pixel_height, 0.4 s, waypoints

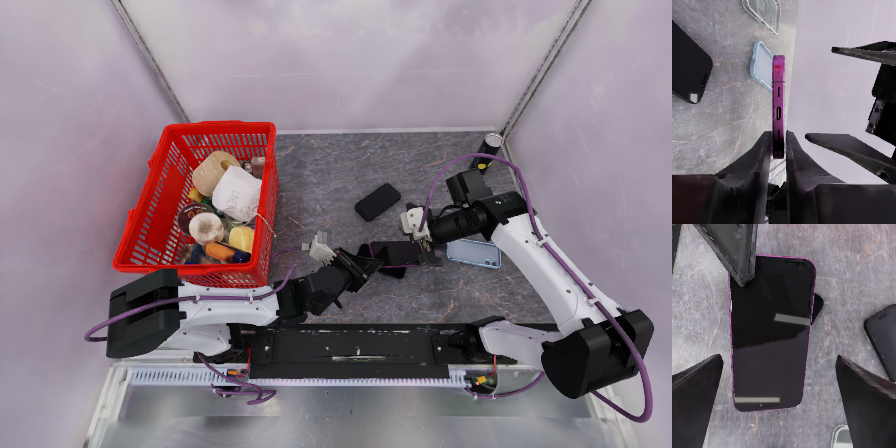R 149 664 315, -78 63 0, -16 -20 97, 83. L 75 691 283, 62 29 73, 33 -94 9, 8. Camera 851, -2 87 49, 100 3 0

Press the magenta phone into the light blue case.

R404248174494497498501 L375263161500500500492
